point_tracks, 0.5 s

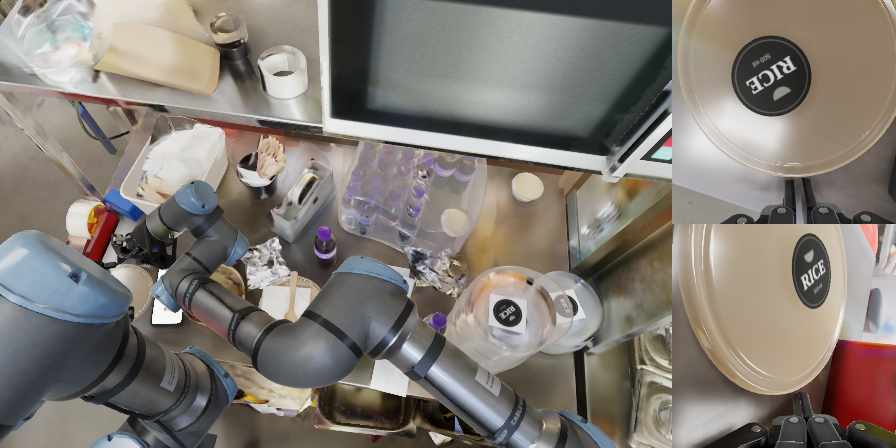R -513 82 1110, -75 45 49, -62 -23 -75, 0. L -482 232 1032, 3 45 89, 98 -20 7, 8. Camera 1040, 0 -45 -89
0: (149.6, 236.5, 1.052)
1: (125.8, 259.1, 1.118)
2: (117.7, 257.6, 1.103)
10: (92.3, 313.2, 0.925)
11: (125.6, 326.9, 1.033)
12: (112.8, 329.6, 1.031)

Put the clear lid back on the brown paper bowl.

0: (148.9, 238.1, 1.049)
1: (125.2, 260.8, 1.115)
2: (117.1, 259.4, 1.100)
10: (92.4, 312.0, 0.926)
11: (125.5, 325.8, 1.034)
12: (113.0, 328.5, 1.032)
